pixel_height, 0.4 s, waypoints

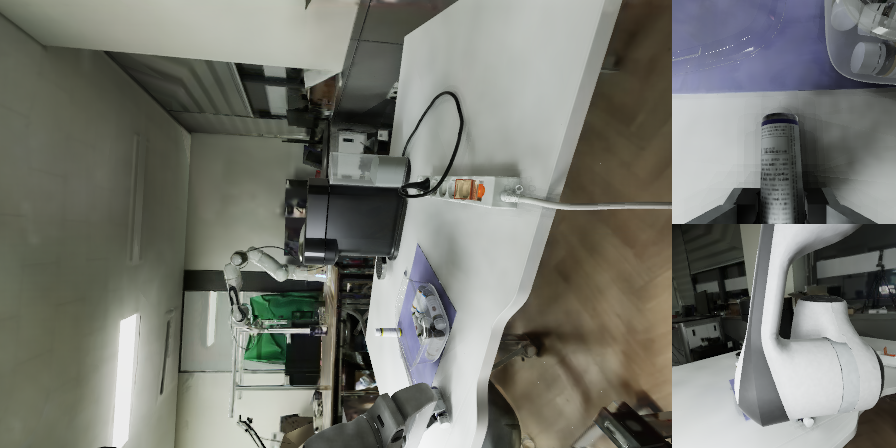R -730 294 -132, -19 95 25, 78 -1 63, 23. Camera 315, -93 11 34, 12 99 0

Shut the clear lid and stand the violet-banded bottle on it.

R434410025499503500495
